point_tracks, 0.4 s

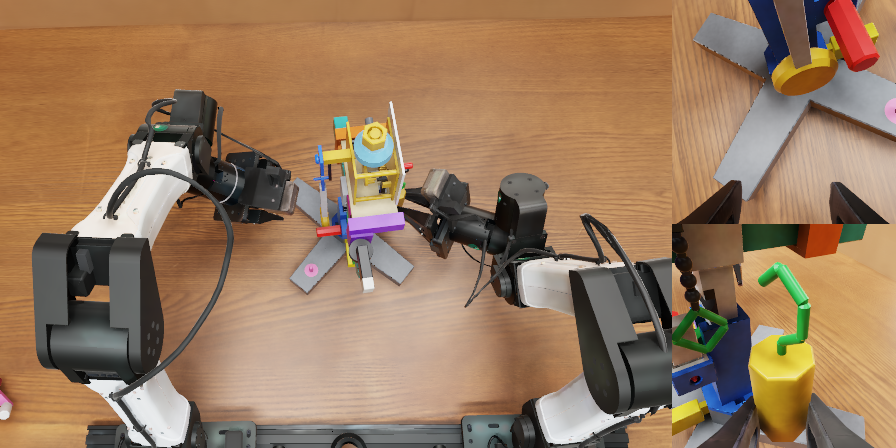R 98 -32 863, -87 -31 39, 42 -87 25, 24. L -89 -34 878, 63 22 74, -17 97 -15, 45. Camera 913, 0 -34 -94
0: (477.6, 226.9, 0.815)
1: (395.2, 215.1, 0.857)
2: (406.6, 190.1, 0.868)
10: (216.4, 180.3, 0.789)
11: (274.0, 222.8, 0.873)
12: (281.9, 181.7, 0.882)

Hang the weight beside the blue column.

0: (467.8, 240.7, 0.831)
1: (389.1, 225.2, 0.873)
2: (393.8, 213.9, 0.880)
10: (216.5, 180.4, 0.789)
11: (274.1, 222.8, 0.873)
12: (282.0, 182.0, 0.882)
